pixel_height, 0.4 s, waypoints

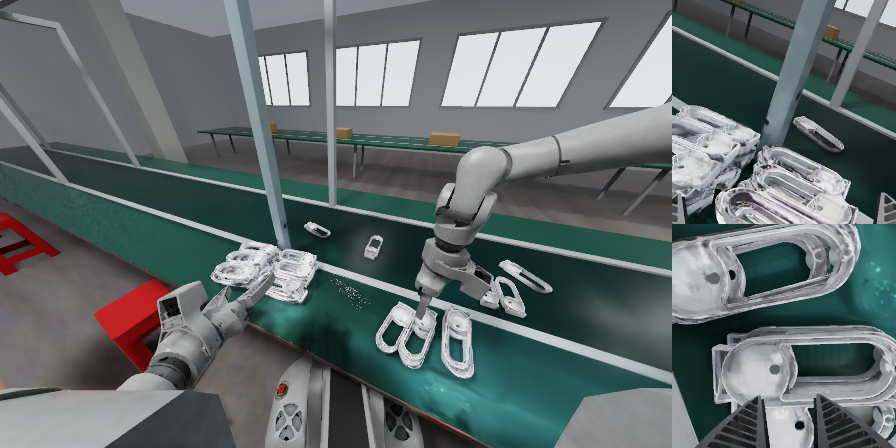R 244 499 315, 0 100 0, -64 0 -76, 32. L -229 404 332, 2 35 94, 95 -30 10, 119. Base. Camera 611, 0 55 84, 100 0 0

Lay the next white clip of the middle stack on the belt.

R424318083500500500501 L250283207500500500499 B500500500
